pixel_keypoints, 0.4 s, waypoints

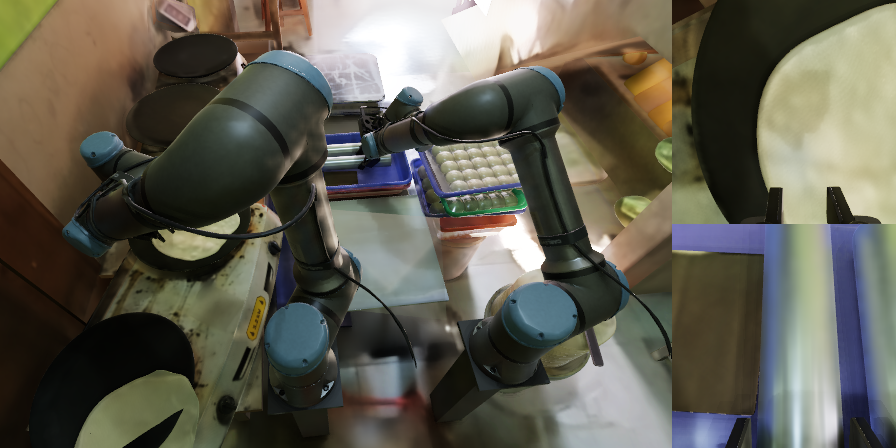R 87 -228 1372, -48 50 72, -11 -85 51, 57. L -447 25 993, 3 55 84, 56 -70 44, 28. Camera 1013, 0 -61 -80

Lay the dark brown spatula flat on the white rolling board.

R543370495526414497523393493 L310474500336505498325522502
